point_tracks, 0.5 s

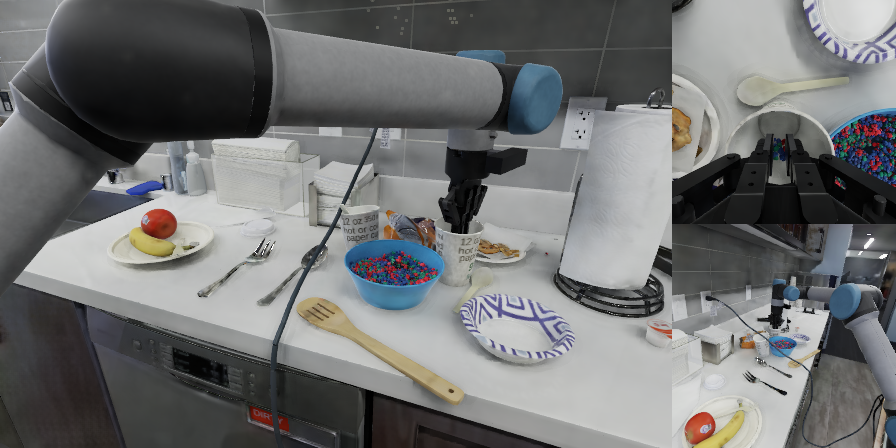R 228 14 706, 1 92 38, -73 27 -63, 11. Camera 390, -1 -92 -39
0: (467.4, 167.6, 0.660)
1: (464.1, 229.0, 0.716)
2: (455.3, 233.8, 0.696)

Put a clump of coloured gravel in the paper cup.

0: (467.5, 167.8, 0.660)
1: (466.1, 228.1, 0.721)
2: (453.1, 235.2, 0.692)
